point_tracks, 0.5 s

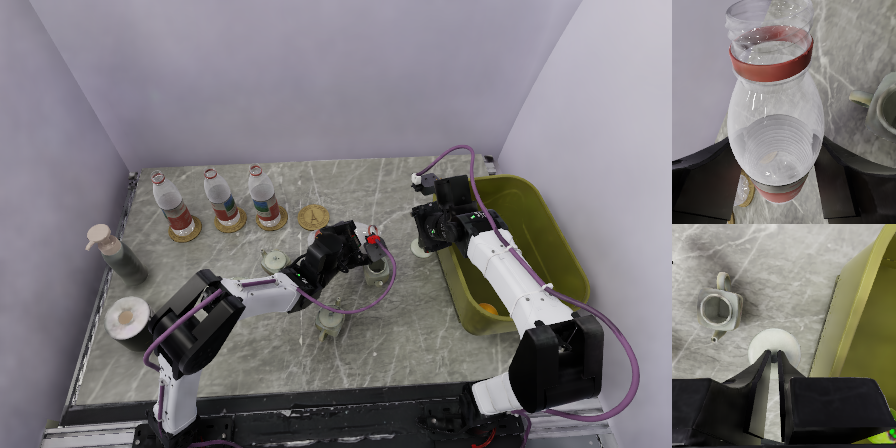R 201 39 920, -22 0 97, 93 -30 21, 7. L 29 27 991, 52 -49 70, 46 85 25, 61. Camera 955, 0 -57 -82
0: (448.9, 243.5, 0.803)
1: (417.7, 242.8, 0.917)
2: (428.2, 239.1, 0.923)
10: (321.4, 261.6, 0.907)
11: (355.1, 248.6, 1.001)
12: (340.3, 220.9, 0.981)

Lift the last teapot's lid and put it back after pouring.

0: (448.9, 243.6, 0.803)
1: (419.0, 242.3, 0.918)
2: (426.8, 239.6, 0.922)
10: (313.3, 237.0, 0.907)
11: (345.1, 210.0, 0.986)
12: (319.0, 193.3, 0.976)
